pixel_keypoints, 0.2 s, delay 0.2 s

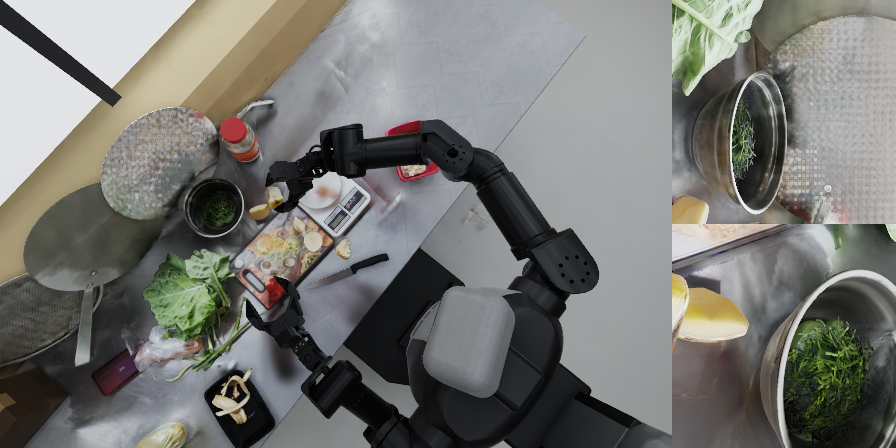R -202 -82 1137, -67 35 66, -36 -93 13, 74. L -218 175 1034, -63 -69 35, 75 -65 8, 92. Camera 1191, 0 -13 -99

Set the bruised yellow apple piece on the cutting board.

R458462488440503489431464488
